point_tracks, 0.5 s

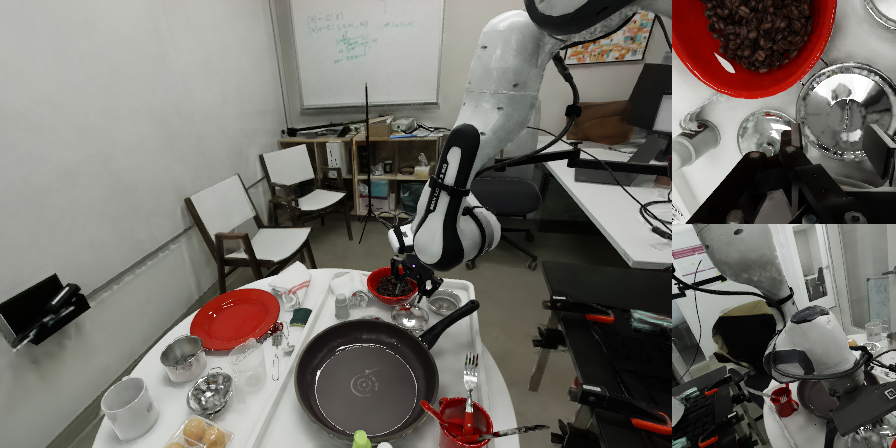R 188 186 857, -12 81 57, 79 43 -44, 50. Camera 669, -8 -89 -44
0: (419.8, 260.8, 0.788)
1: (396.0, 288.0, 0.872)
2: (419.6, 301.9, 0.841)

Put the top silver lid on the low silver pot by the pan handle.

0: (425.3, 245.6, 0.757)
1: (401.0, 276.0, 0.841)
2: (426.0, 289.8, 0.808)
